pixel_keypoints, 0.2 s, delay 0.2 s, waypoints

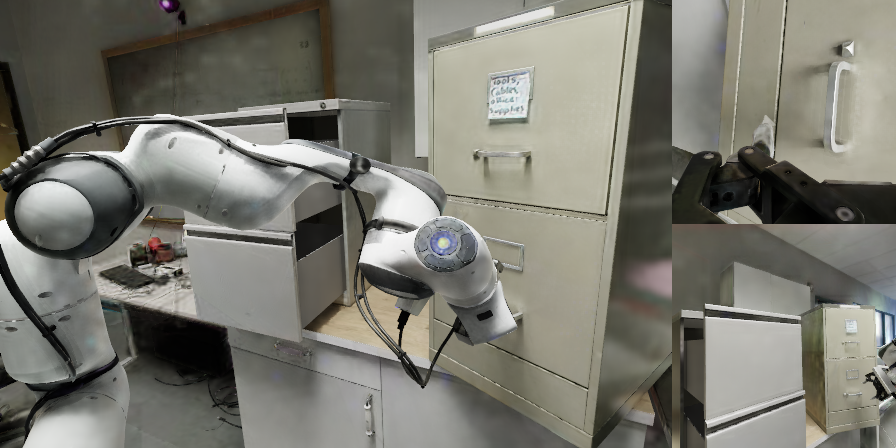R 280 159 727, 46 40 80, 43 -88 20, 88. Camera 602, -6 -97 -24

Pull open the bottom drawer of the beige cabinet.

R640598487636662496659579491
